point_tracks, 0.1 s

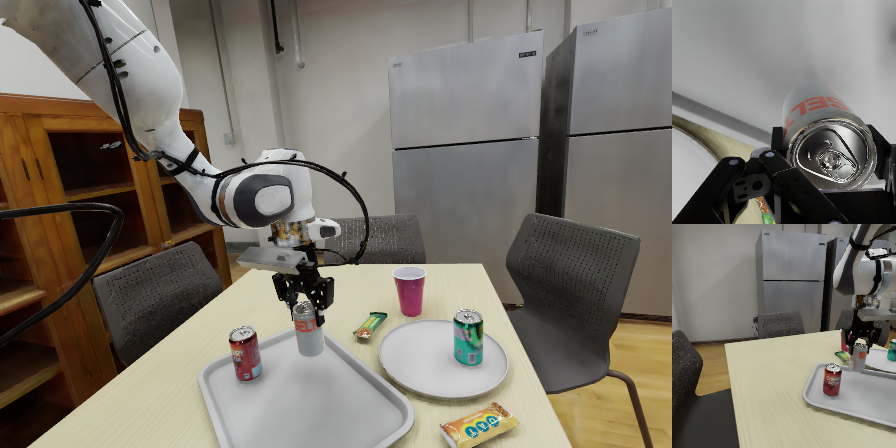R -58 197 684, 11 97 23, -85 -3 52, 59. Camera 474, -10 -97 -23
0: (300.0, 264.6, 0.656)
1: (323.8, 322.0, 0.663)
2: (293.2, 315.3, 0.704)

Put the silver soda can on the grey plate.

0: (297.9, 262.6, 0.651)
1: (315.5, 319.2, 0.666)
2: (296.2, 314.9, 0.692)
